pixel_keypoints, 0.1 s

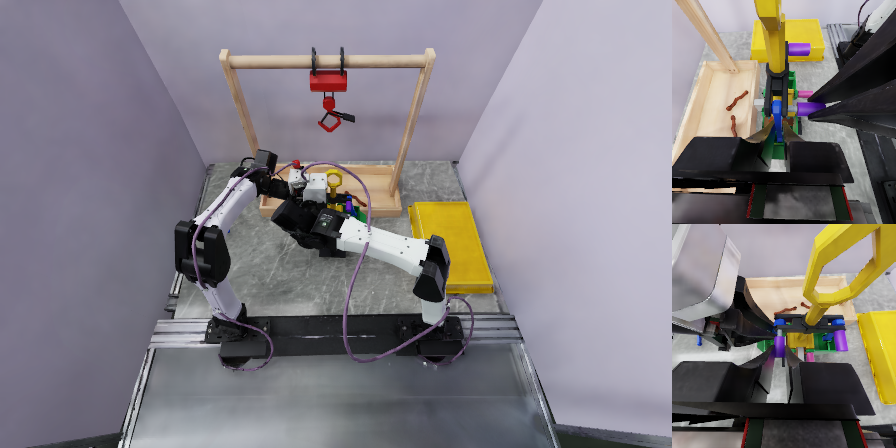R -59 -46 835, 4 -58 81, 100 4 -2, 16. L -72 -62 898, 94 22 27, -5 85 -52, 13. Camera 968, 0 -53 -85

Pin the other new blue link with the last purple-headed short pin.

R477512505477475504484476504 L441456501477474504478466498
